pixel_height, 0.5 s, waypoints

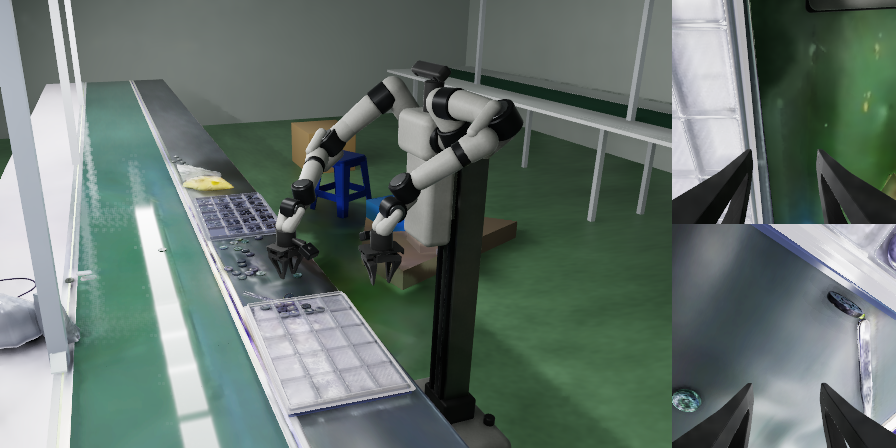R -140 762 1677, 1 100 0, -65 1 -76, 42. L 115 697 1491, 0 100 0, 95 0 31, 41. Camera 828, 0 34 94, 100 0 0

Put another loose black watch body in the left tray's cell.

R262249065501501501501 L381279131500500500502
